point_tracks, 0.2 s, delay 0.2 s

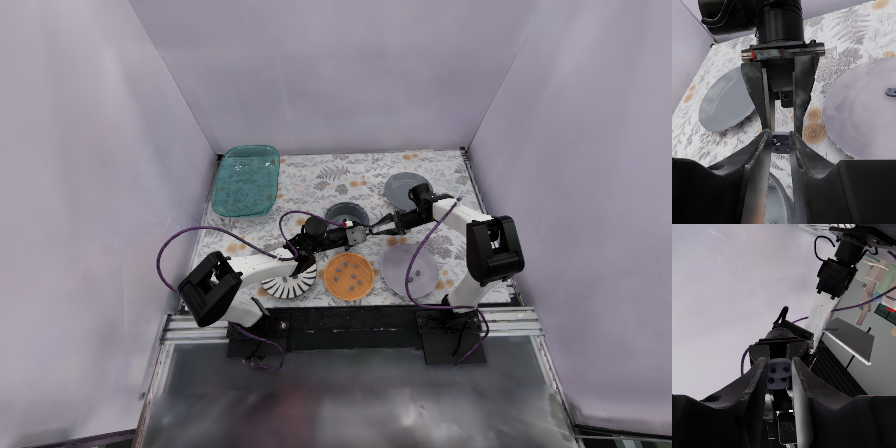R 123 20 887, -90 32 30, 28 94 -17, 20. L 103 19 846, 95 -23 20, 25 96 -10, 15. Camera 941, -2 -51 -86
0: (411.2, 218.0, 0.851)
1: (372.6, 224.5, 0.890)
2: (376.4, 236.2, 0.884)
10: (332.1, 239.5, 0.822)
11: (371.2, 235.6, 0.844)
12: (368.2, 224.6, 0.848)

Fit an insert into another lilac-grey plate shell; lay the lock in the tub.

0: (411.2, 218.1, 0.850)
1: (373.5, 227.4, 0.888)
2: (375.4, 233.4, 0.884)
10: (332.3, 239.9, 0.816)
11: (370.9, 233.6, 0.840)
12: (369.1, 227.3, 0.842)
